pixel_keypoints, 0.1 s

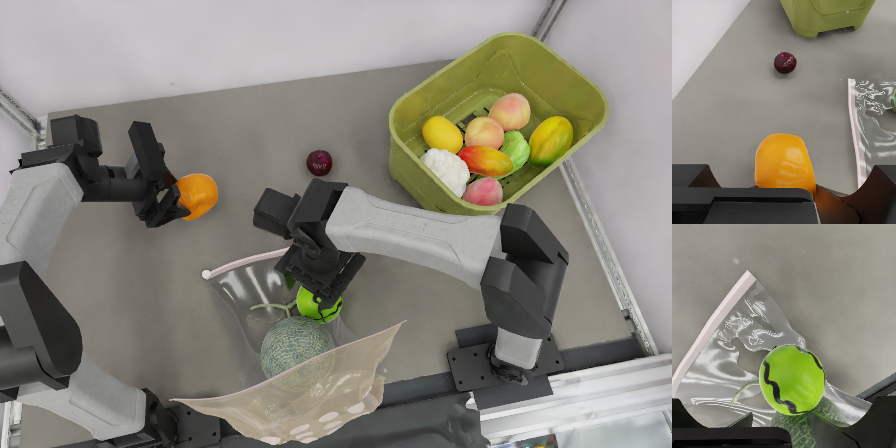R -51 124 740, -4 46 89, 83 51 -23, 63. L -289 -45 800, 66 -4 75, 42 85 -32, 55. Camera 826, 1 -38 -92

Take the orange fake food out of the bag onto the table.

R467570501449588501491630500 L272444525342457530336435514
